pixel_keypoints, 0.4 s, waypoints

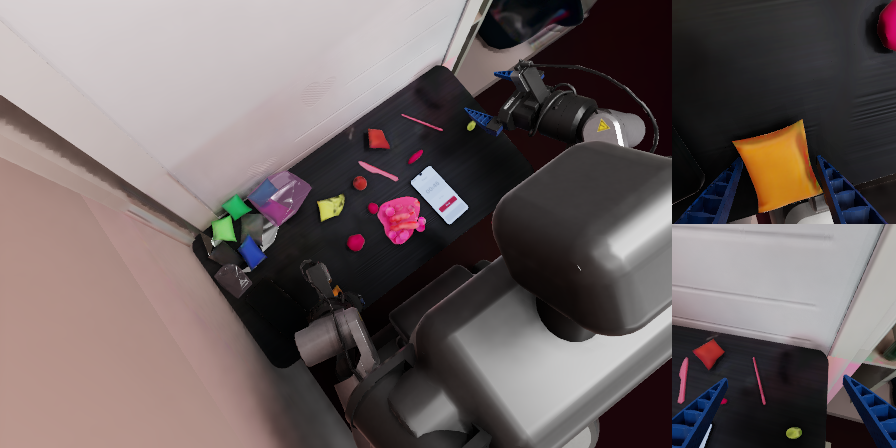R 315 -276 1112, -64 -41 65, 63 -76 15, 101. L 4 186 1210, 1 -7 100, 90 -44 -4, 62. Camera 1243, 0 -16 -99

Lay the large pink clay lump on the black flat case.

L503646475519607476484633476
